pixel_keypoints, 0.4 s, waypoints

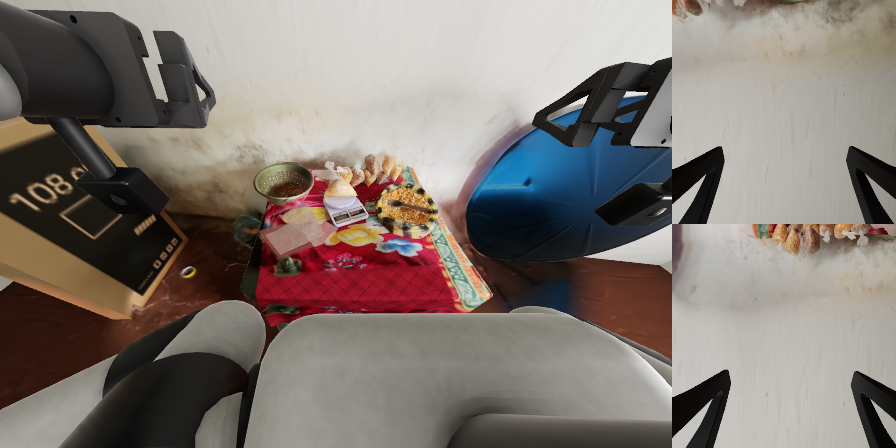R 308 -134 239, -3 -39 92, -100 0 -3, 89. L -193 -148 214, -2 -45 89, -100 0 -3, 89. Base. Camera 574, 1 -70 -72

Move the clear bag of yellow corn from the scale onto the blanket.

R904308497782343497701341498 L172255506284306503381309503 B519501499
